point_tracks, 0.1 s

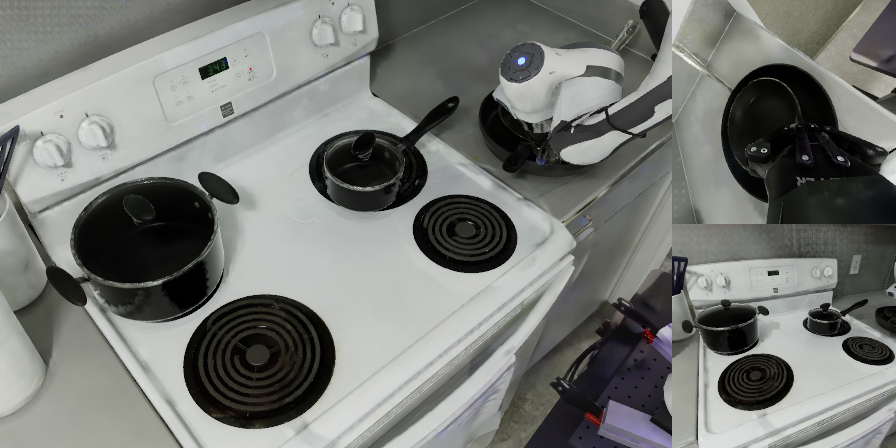R 435 -151 1272, 45 27 85, -5 96 -28, 4. Camera 895, 0 -67 -75
0: (547.3, 122.4, 1.170)
1: (557.7, 141.1, 1.276)
2: (558.3, 152.7, 1.269)

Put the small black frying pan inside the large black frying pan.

0: (547.3, 123.7, 1.176)
1: (558.8, 141.8, 1.280)
2: (559.1, 151.3, 1.275)
